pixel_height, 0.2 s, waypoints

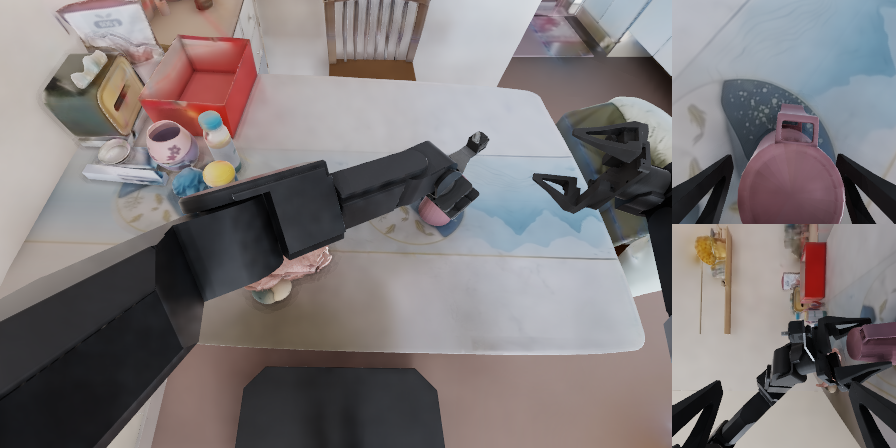R 363 359 333, -90 0 44, 0 100 0, 99. L 233 502 371, 47 82 32, 58 -1 -82, 81. Base. Camera 573, 1 86 50, 100 -1 0

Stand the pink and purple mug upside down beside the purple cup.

R559159214500500500501 L446192071500500500503
